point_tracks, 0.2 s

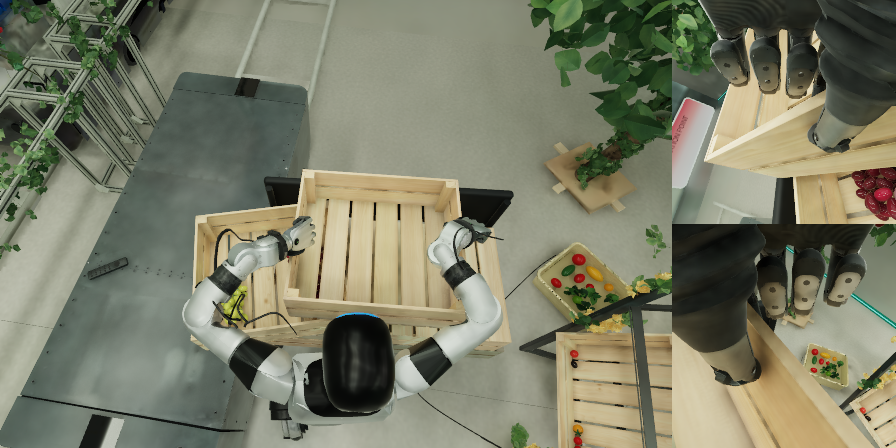R 321 45 979, -5 50 86, -67 62 -40, 22, tips 9 -73 138, 10 -110 139, 14 -82 88, 27 -83 81, 44 -87 80. L -108 26 986, -29 -4 96, 93 -25 27, 13, tips 10 85 133, 7 112 136, 12 85 87, 24 86 79, 40 92 76. Camera 1422, 1 -48 -88
0: (476.8, 217.3, 0.876)
1: (464.1, 236.3, 0.988)
2: (455.4, 246.6, 0.971)
3: (0.009, -0.073, 0.138)
4: (0.010, -0.110, 0.139)
5: (0.014, -0.082, 0.088)
6: (0.027, -0.083, 0.081)
7: (0.044, -0.087, 0.080)
10: (304.3, 237.2, 0.871)
11: (300.7, 232.3, 0.990)
12: (288.7, 235.5, 0.981)
13: (0.010, 0.085, 0.133)
14: (0.007, 0.112, 0.136)
15: (0.012, 0.085, 0.087)
16: (0.024, 0.086, 0.079)
17: (0.040, 0.092, 0.076)

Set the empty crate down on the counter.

0: (483.4, 216.7, 0.865)
1: (467.3, 237.1, 0.974)
2: (463.1, 242.2, 0.967)
10: (310.5, 232.6, 0.861)
11: (303.8, 226.2, 0.978)
12: (296.5, 228.4, 0.973)
